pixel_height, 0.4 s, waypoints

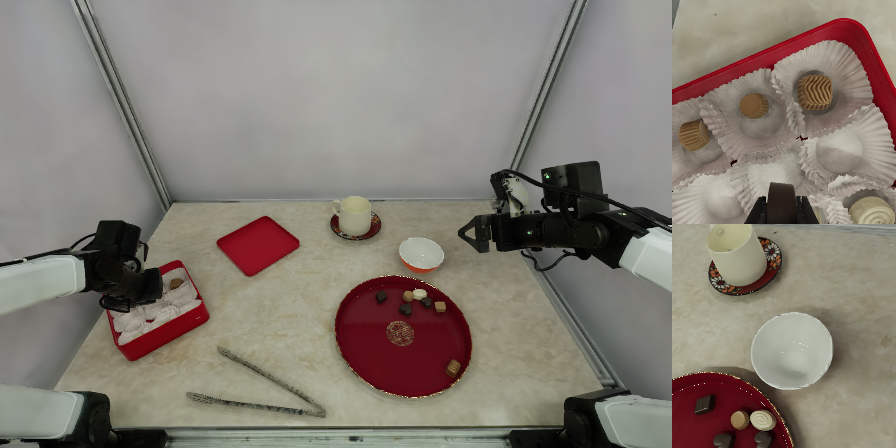R 293 429 489, -37 62 69, 92 17 34, 90. L -425 589 456, -13 88 46, 96 0 27, 14. Camera 666, 0 64 77, 100 1 0

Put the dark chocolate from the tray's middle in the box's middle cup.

R482231237 L156306035501500500496
